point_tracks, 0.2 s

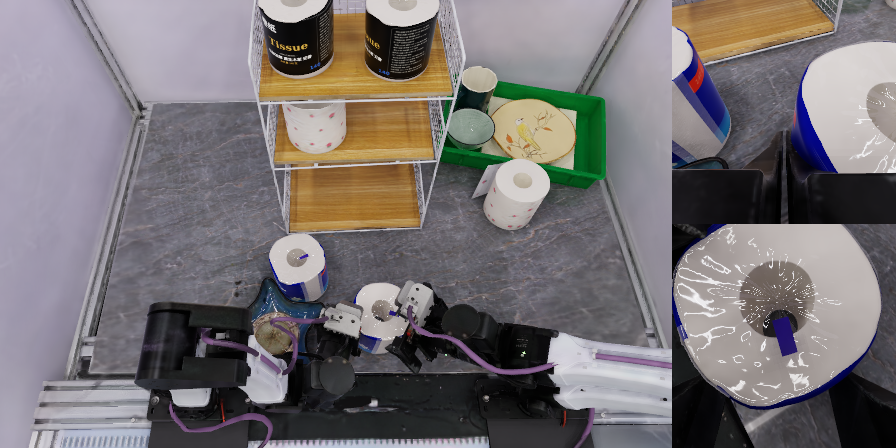R 116 192 894, -74 -13 66, 49 -78 39, 77. L 28 157 921, 30 -78 55, 95 26 -16, 0. Camera 956, -3 -49 -87
0: (457.9, 348.1, 0.814)
1: (387.3, 351.5, 0.875)
2: (410.5, 306.1, 0.912)
10: (331.1, 366.0, 0.856)
11: (355.7, 308.1, 0.920)
12: (345.6, 305.1, 0.923)

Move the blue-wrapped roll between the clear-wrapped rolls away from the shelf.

0: (453.1, 352.4, 0.816)
1: (380.3, 354.4, 0.866)
2: (402.9, 309.2, 0.907)
10: (331.0, 370.5, 0.862)
11: (359.8, 314.4, 0.923)
12: (350.0, 311.0, 0.929)
